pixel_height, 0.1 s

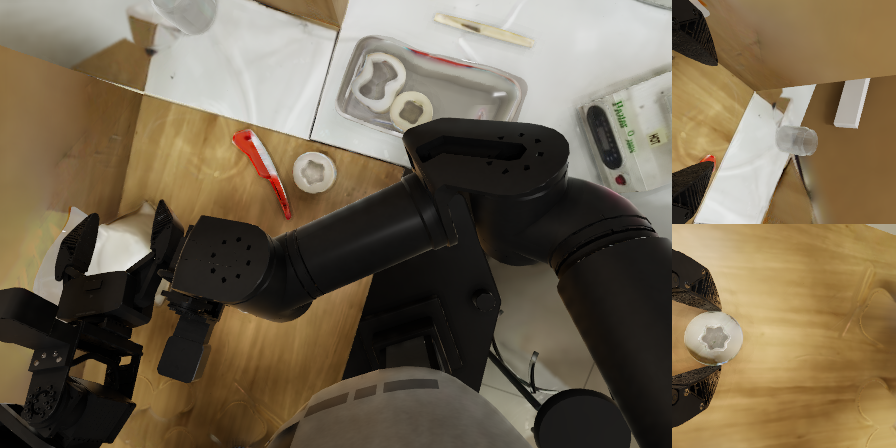R -234 666 -205, -11 91 -41, -97 0 25, 55. L -333 502 -34, -16 60 78, 98 1 19, 92. Camera 700, -12 99 -11, 99 12 0

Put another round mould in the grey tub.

R248297035500500500459
